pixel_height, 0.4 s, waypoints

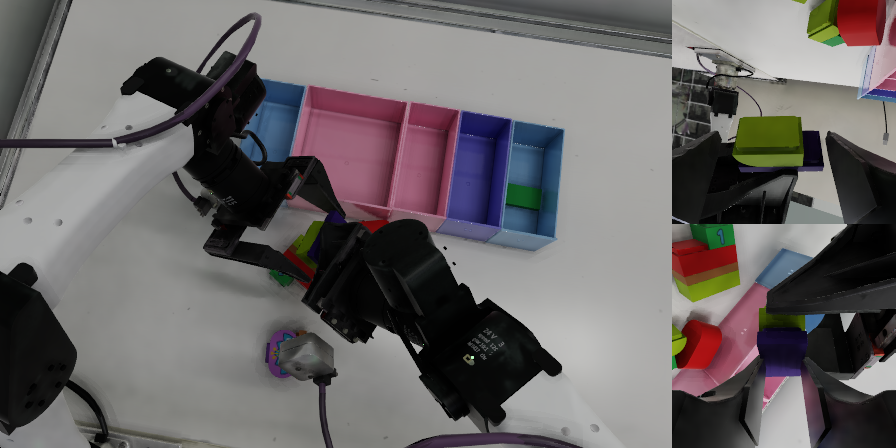R 0 584 127, -63 68 37, -55 -73 41, 31. L -24 599 134, 54 73 -41, 45 17 88, 88. Camera 746, 0 97 25, 100 0 0

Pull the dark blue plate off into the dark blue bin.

R334243166501500501469 L310240146499499501460
